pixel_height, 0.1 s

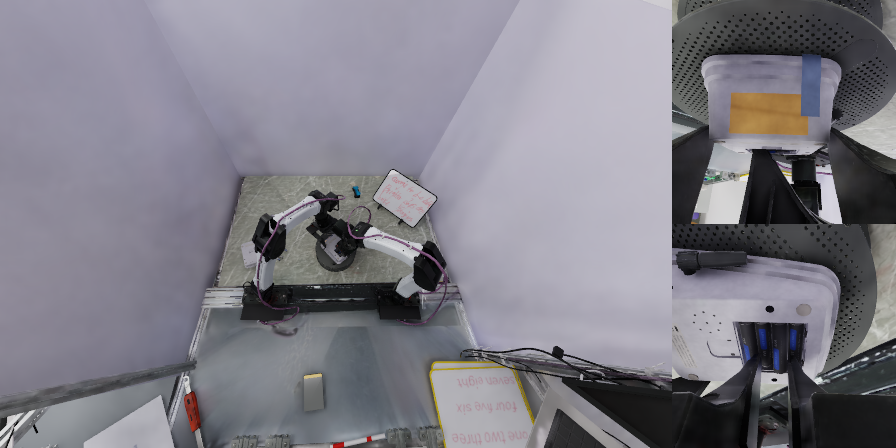R 50 856 347, -8 96 26, 65 24 -72, 18. L 2 852 407, 14 98 -16, 73 1 68, 84. Camera 972, 3 87 50, 100 -3 0

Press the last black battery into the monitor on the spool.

R341251122500500498506 L328241093499501510459
